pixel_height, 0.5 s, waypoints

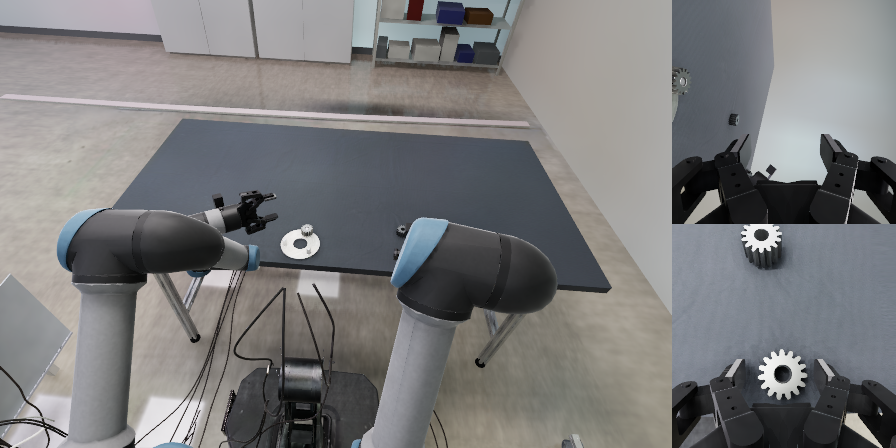R 280 925 747, 3 90 44, 100 0 -8, 62. L -172 738 793, 87 8 49, -1 -98 17, 62. Camera 947, 2 71 70, 100 -3 0

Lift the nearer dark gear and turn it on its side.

R412257041500500500438 L272207209500500500501
